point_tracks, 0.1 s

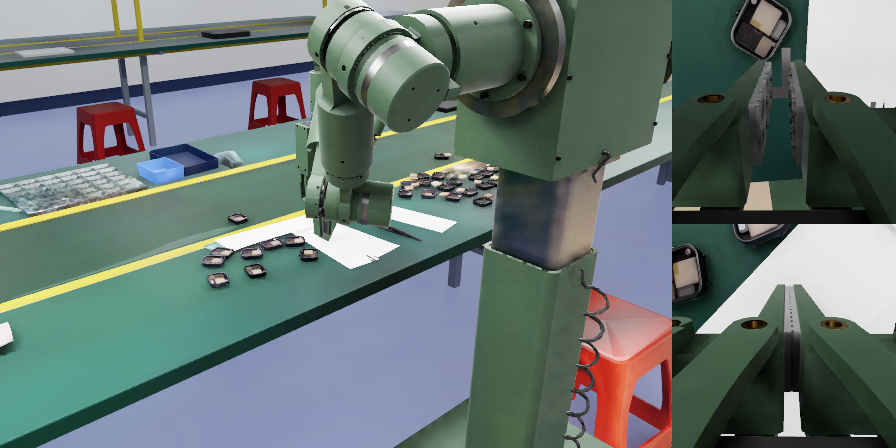R -20 19 1390, -40 91 13, 9 -10 99, 0. L -28 6 1280, 0 92 39, 81 -23 55, 10. Camera 584, 0 -92 -39
0: (349.1, 182.3, 1.375)
1: (326.2, 233.3, 1.380)
2: (327.2, 232.3, 1.400)
10: (321.7, 169.8, 1.232)
11: (328.2, 225.1, 1.288)
12: (316.0, 228.6, 1.272)

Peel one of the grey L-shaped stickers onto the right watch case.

0: (349.1, 182.3, 1.374)
1: (326.2, 233.3, 1.380)
2: (327.2, 232.2, 1.400)
10: (320.3, 171.9, 1.235)
11: (326.1, 227.2, 1.290)
12: (315.2, 230.4, 1.275)
